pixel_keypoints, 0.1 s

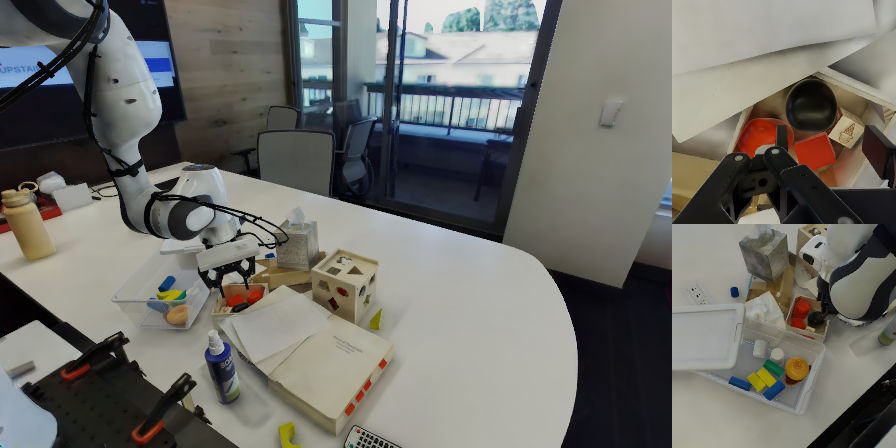R -268 175 895, 8 87 49, -91 27 -32, 58. Camera 666, -1 -89 -45

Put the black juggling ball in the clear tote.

R392554528418602520387619515
